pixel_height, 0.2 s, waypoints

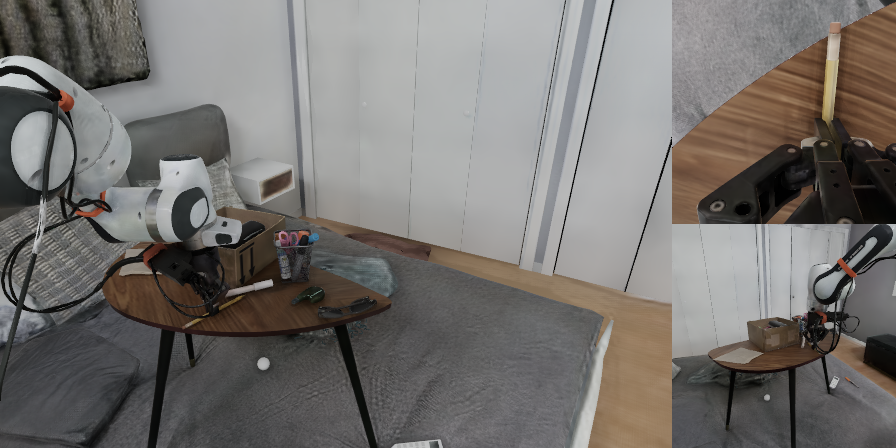R -273 570 839, 5 100 5, -76 0 65, 7. Camera 584, 0 40 91, 100 1 0

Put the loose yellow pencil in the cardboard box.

R215290064500500500493
